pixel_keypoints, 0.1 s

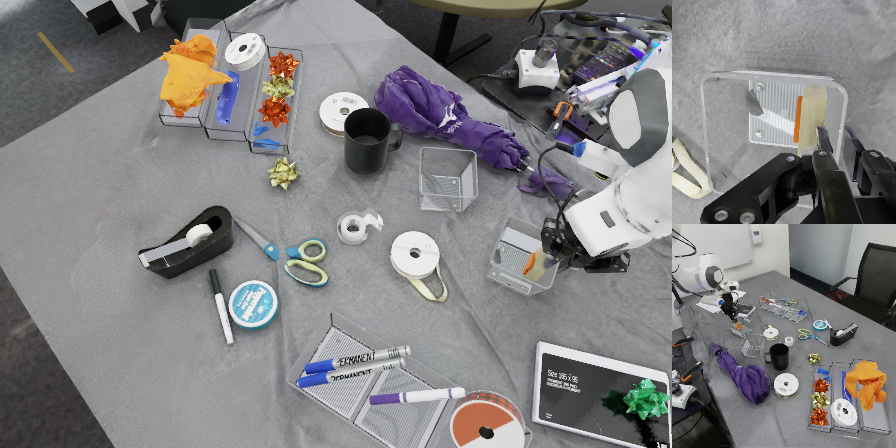R 349 61 763, -12 41 90, 89 44 -8, 15. Camera 777, 0 -46 -89

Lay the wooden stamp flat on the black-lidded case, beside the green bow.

R767511500711549500729562500
